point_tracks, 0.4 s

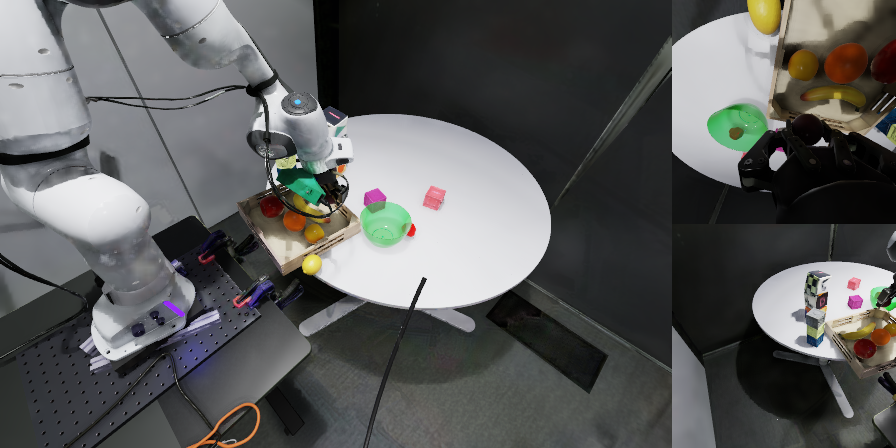R -13 -78 909, 17 47 87, -75 -51 42, 54. Camera 758, 0 -67 -75
0: (322.9, 172.4, 0.805)
1: (340.9, 203.5, 0.893)
2: (322.2, 191.7, 0.925)

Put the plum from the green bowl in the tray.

0: (306.0, 161.9, 0.843)
1: (321.5, 190.5, 0.936)
2: (314.4, 185.1, 0.953)
